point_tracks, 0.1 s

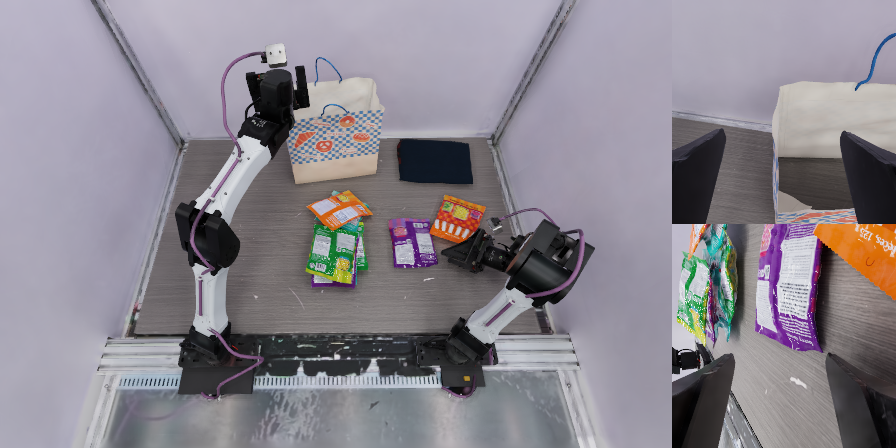R 326 88 998, -74 -30 59, 50 34 80, 69. L -145 -349 914, -15 -77 63, 99 -15 5, 86. Camera 972, -2 -50 -87
0: (492.8, 271.2, 0.927)
1: (446.4, 250.6, 0.962)
2: (453.8, 259.1, 1.034)
10: (282.9, 116.9, 0.839)
11: (300.6, 87.7, 0.916)
12: (260.1, 93.3, 0.911)

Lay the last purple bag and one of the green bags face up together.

0: (489.9, 265.5, 0.944)
1: (442.6, 250.3, 0.972)
2: (450.2, 255.1, 1.047)
10: (276.8, 118.0, 0.807)
11: (295.4, 86.3, 0.881)
12: (253.3, 92.7, 0.878)
